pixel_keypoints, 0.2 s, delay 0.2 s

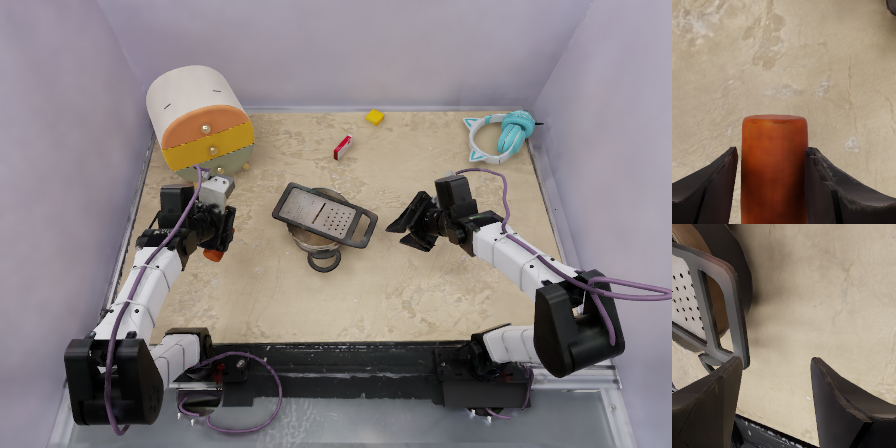R 146 19 974, -45 -6 89, 72 58 40, 45. L -262 20 959, 21 -20 96, 94 29 -15, 42. Camera 974, 0 -47 -88

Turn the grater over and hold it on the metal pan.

R599533571547502500553528529 L359532500391515503383511497
